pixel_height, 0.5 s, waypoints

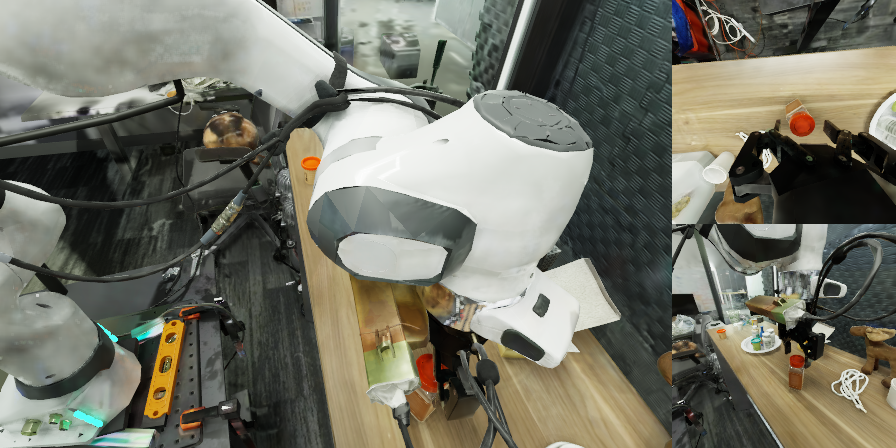R 119 442 195, 0 100 0, -10 0 99, 72. Camera 549, 0 69 72, 100 0 0

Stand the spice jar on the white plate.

R432372101499500500439
